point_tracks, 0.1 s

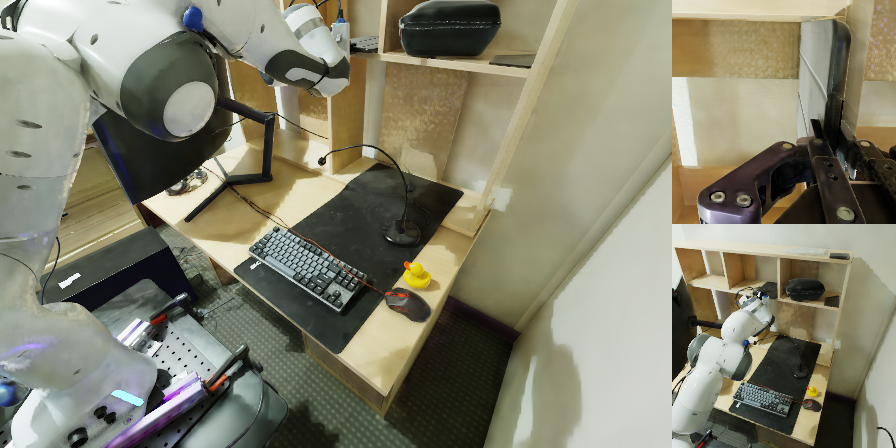R 47 -525 824, 61 -52 60, 0 76 65, 14. Camera 625, -2 -76 -64
0: (326.2, 54.8, 0.752)
1: (351.7, 42.0, 0.813)
2: (351.3, 55.4, 0.835)

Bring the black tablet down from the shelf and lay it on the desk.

0: (325.3, 54.7, 0.750)
1: (351.0, 44.9, 0.816)
2: (350.7, 52.8, 0.829)
